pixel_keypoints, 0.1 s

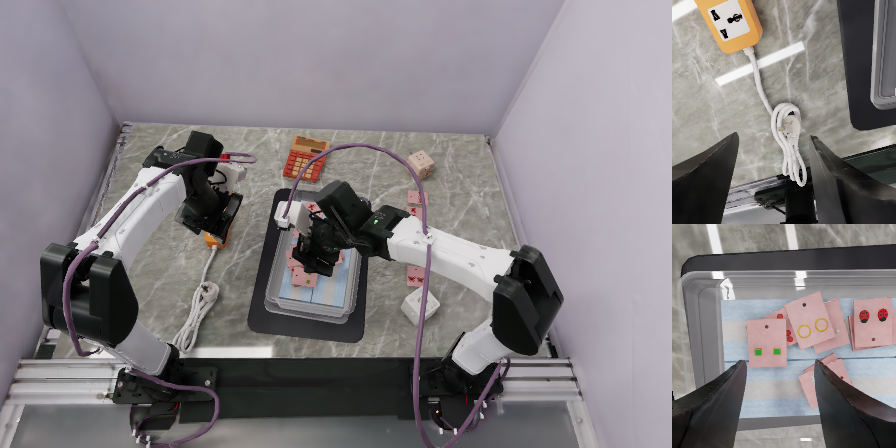R -60 67 879, -71 24 66, 16 -86 49, 53. L -270 17 895, 3 33 94, 92 36 -16, 57. Camera 933, 7 -53 -84

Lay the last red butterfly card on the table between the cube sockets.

R508493547467530550474493545 L357483500391520500362503499
